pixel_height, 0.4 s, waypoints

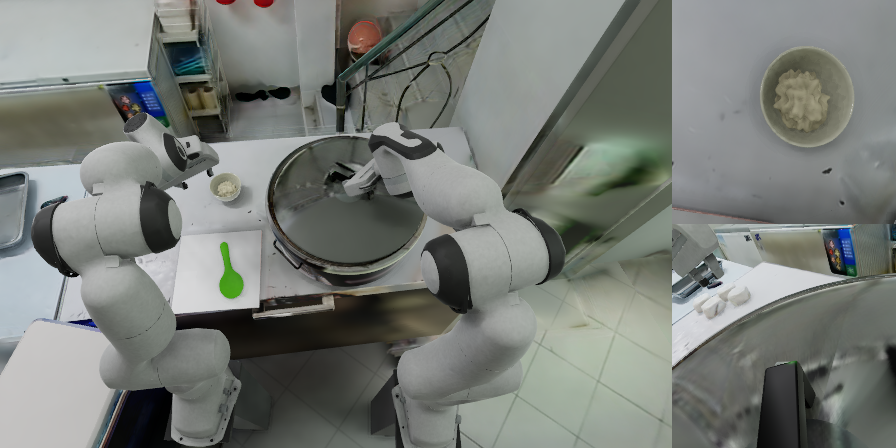R 61 937 695, -77 62 18, 48 37 79, 31. L -410 1007 741, 25 96 10, 89 -27 36, 76. Camera 1478, 2 86 50, 100 -2 0

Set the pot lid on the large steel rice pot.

R361172587500500500506 L197179471500500500502
